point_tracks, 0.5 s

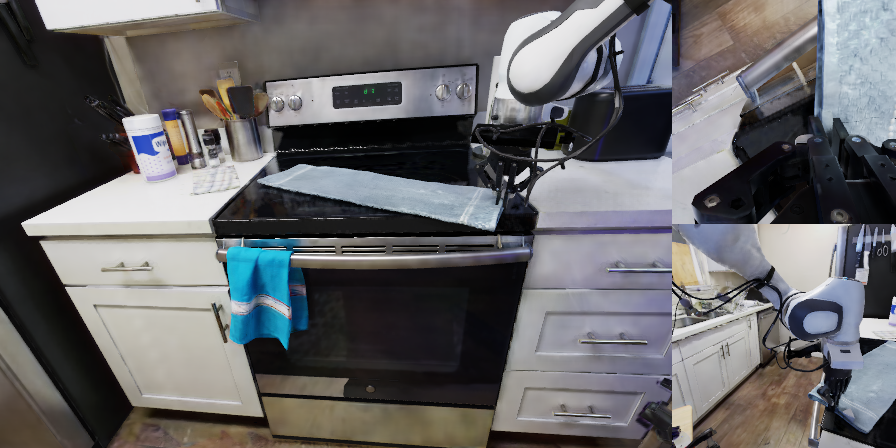R 364 -49 712, 7 89 45, -83 -20 52, 9. Camera 325, -8 -89 -45
0: (511.3, 147.3, 0.658)
1: (509.2, 202.8, 0.705)
2: (494.7, 200.7, 0.720)

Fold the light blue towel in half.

0: (553.8, 88.5, 0.627)
1: (541.0, 150.6, 0.680)
2: (530.2, 149.3, 0.688)
